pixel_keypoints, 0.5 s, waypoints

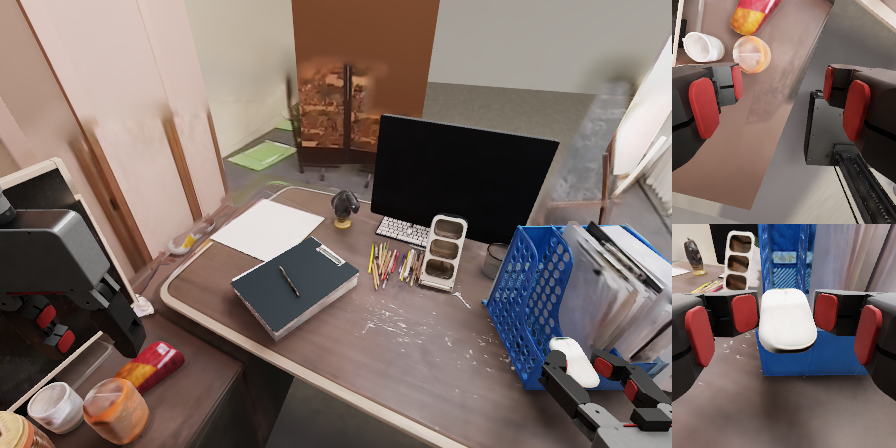R 496 281 672, 2 -34 94, 100 0 -2, 33. L -432 219 580, -1 79 62, 100 2 -2, 106. Base. Camera 799, -1 -80 -60

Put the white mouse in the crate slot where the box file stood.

R755721593707662580725662581 L229619501298681501229679501
